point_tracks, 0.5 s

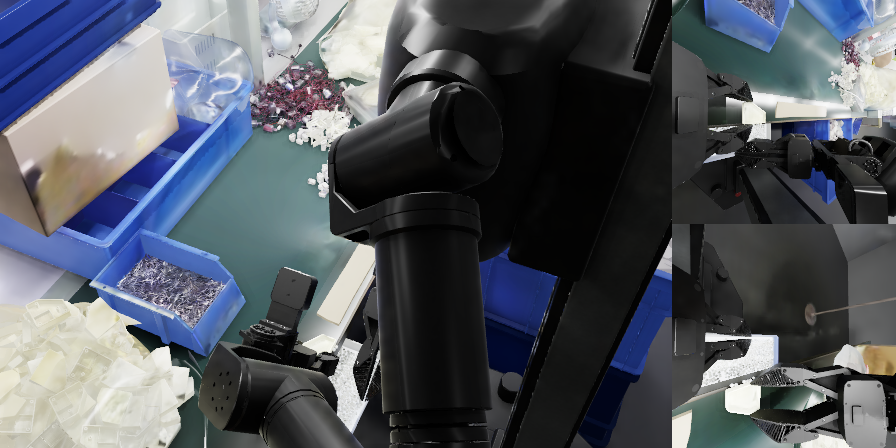R 47 262 1119, -32 95 -3, -91 -30 29, 2. L -35 195 1112, 28 7 96, 91 31 -28, 43. Camera 948, 0 -70 -71
0: (390.9, 319.8, 1.123)
1: (372.9, 396.6, 1.115)
2: (359.6, 391.3, 1.122)
10: (286.1, 360.5, 0.997)
11: (331.4, 359.0, 1.104)
12: (294.6, 344.2, 1.121)

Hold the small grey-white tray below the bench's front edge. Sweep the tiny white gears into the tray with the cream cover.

0: (391.0, 319.9, 1.123)
1: (372.2, 396.3, 1.116)
2: (360.2, 391.5, 1.122)
10: (266.7, 353.8, 0.979)
11: (312.4, 352.2, 1.086)
12: (281.6, 339.9, 1.101)
